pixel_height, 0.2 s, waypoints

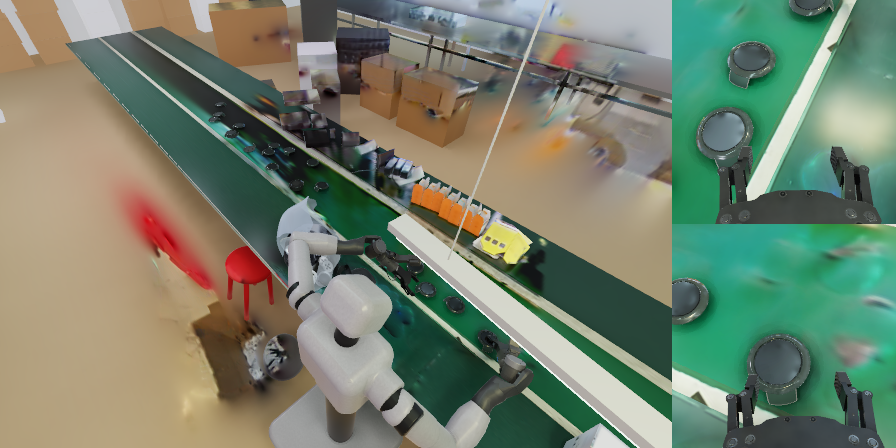R 656 1255 595, 32 65 69, 90 1 -43, 71. L 350 1218 830, 70 64 -30, -39 0 -92, 72. Camera 1348, 0 70 71, 100 0 0

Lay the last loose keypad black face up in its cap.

R514354131501513498501 L415287130500500500501
